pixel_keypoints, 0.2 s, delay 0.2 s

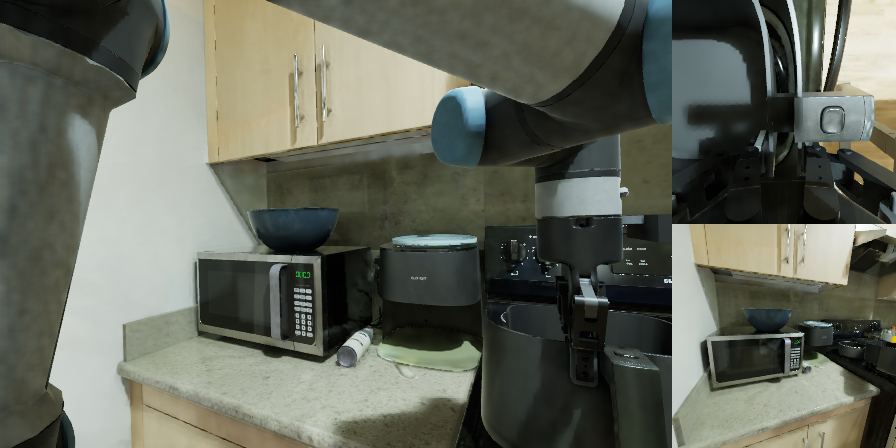R 266 147 354, 3 100 0, -47 1 -88, 27. Camera 308, -3 -100 0

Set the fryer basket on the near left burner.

R739547509740704475744715544
